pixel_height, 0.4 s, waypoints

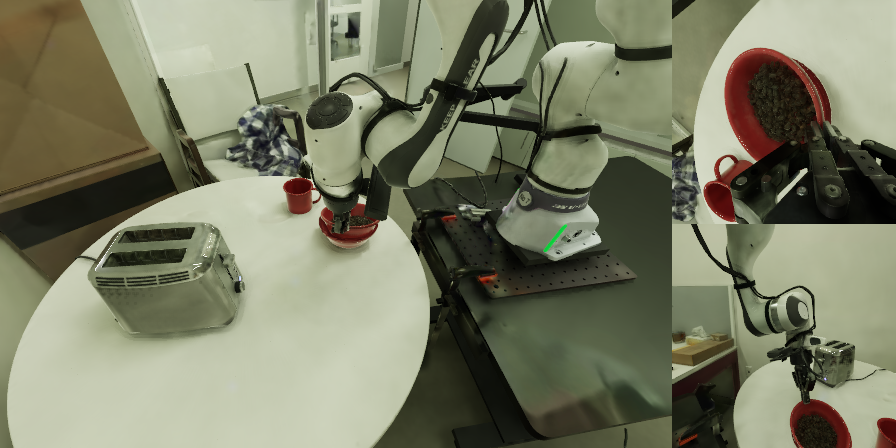R 22 478 533, 10 94 32, -20 33 -92, 6. Camera 584, 0 66 75, 100 0 0

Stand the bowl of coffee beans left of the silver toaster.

R340217131534500494494
